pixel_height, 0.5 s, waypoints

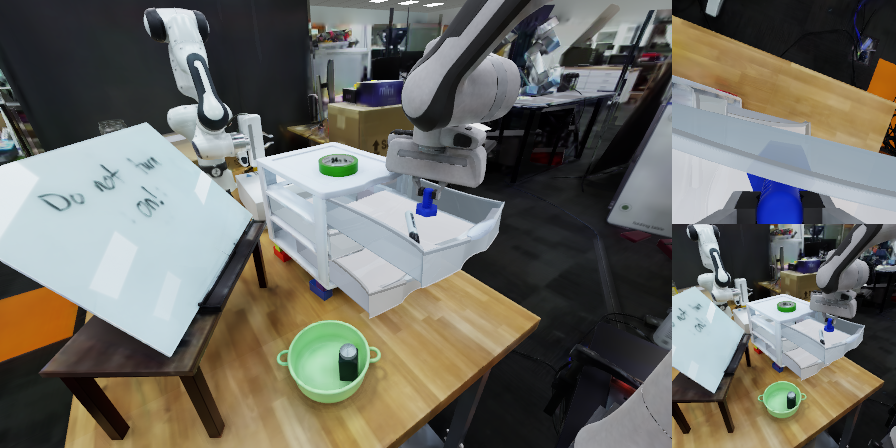R 194 259 583, 0 100 0, 81 0 -59, 21. Camera 536, -2 50 87, 100 3 0

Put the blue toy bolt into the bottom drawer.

R428178314500500500479
